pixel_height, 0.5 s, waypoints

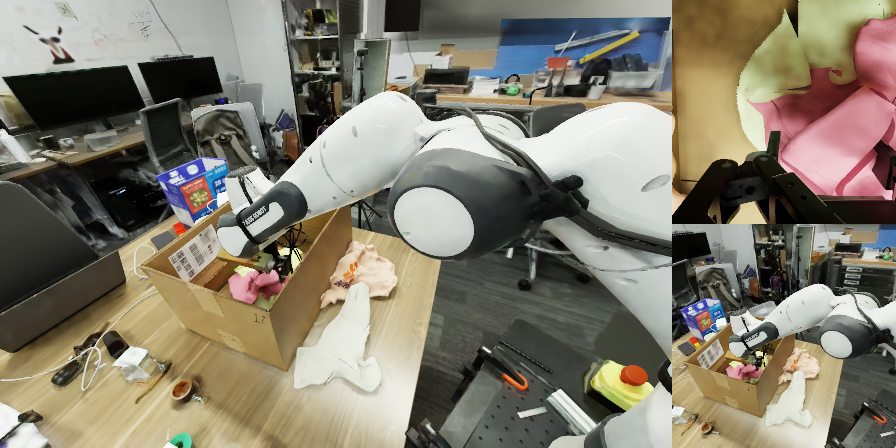R -219 577 521, 0 100 0, -94 0 33, 60. Camera 680, -3 60 80, 100 5 0

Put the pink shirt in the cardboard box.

R267248222500499500505
